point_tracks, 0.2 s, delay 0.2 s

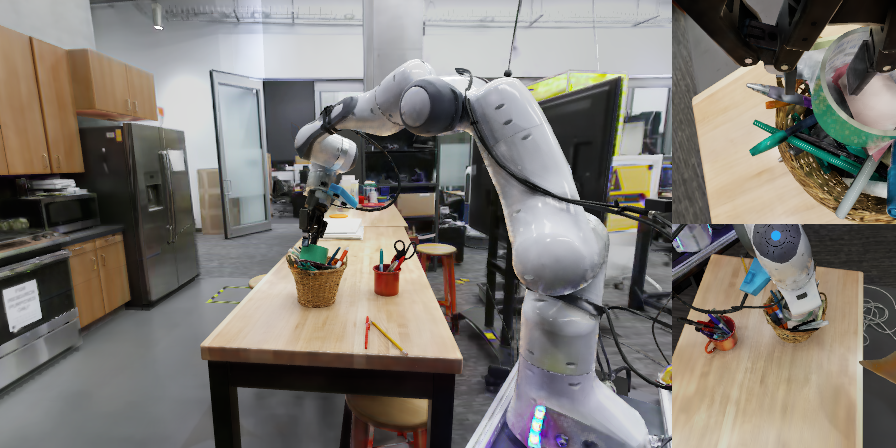R -79 61 1010, -17 96 -23, 40 28 87, 42. Camera 419, -1 -98 -18
0: (316.7, 206.3, 1.038)
1: (304.2, 242.4, 0.983)
2: (314.1, 247.2, 1.037)

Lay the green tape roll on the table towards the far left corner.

0: (316.4, 208.4, 1.034)
1: (307.0, 246.4, 0.998)
2: (310.6, 248.1, 1.018)
